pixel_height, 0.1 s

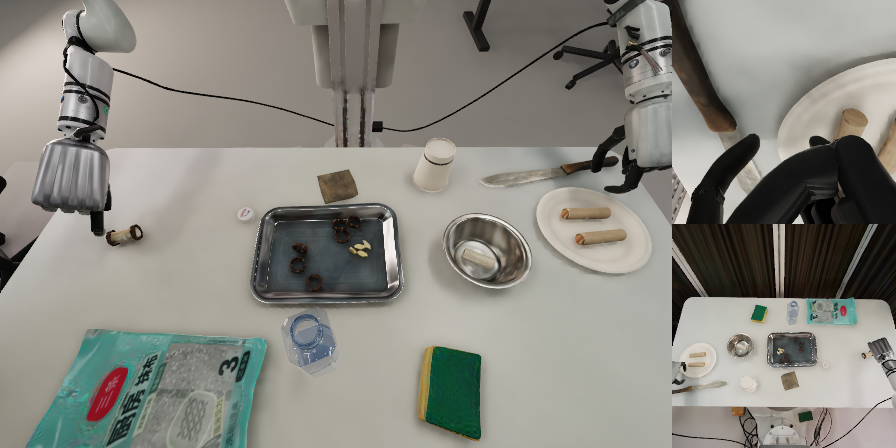R -433 410 284, 0 100 0, 27 -1 -96, 41, tips -36 89 124, -52 122 139, -39 71 78, -49 76 61, -64 78 50. L 477 424 357, -39 92 -1, 4 1 -100, 35, tips 21 92 124, 42 124 143, 33 73 79, 47 77 69, 61 81 58. Camera 469, -4 84 54, 100 4 0

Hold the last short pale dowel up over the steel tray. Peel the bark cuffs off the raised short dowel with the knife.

R103218059500500500497t500500501i500501500 L599158053501491491510i500501500r500500500
